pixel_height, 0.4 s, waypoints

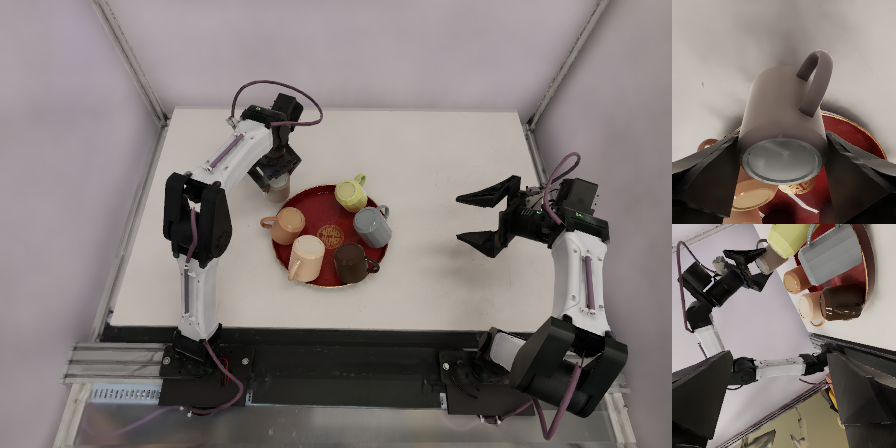R 262 707 428, -70 45 56, 17 87 -47, 86. L -154 822 610, -26 92 30, 70 -3 71, 69. Camera 939, 0 86 50, 100 0 0

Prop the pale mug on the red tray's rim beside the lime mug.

R465217232500500500501 L298175142527481499482
